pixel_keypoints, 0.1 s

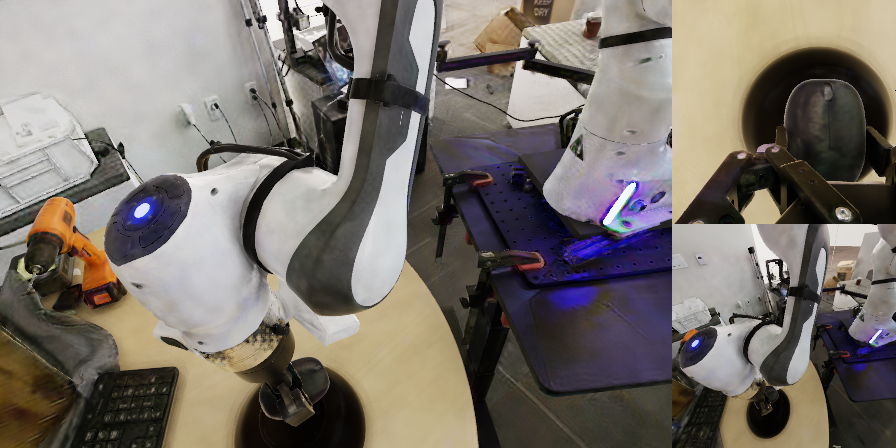R -56 215 507, 21 64 74, 47 59 -65, 62. Camera 616, -12 -70 -70

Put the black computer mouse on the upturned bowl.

R411721490442748466454791516
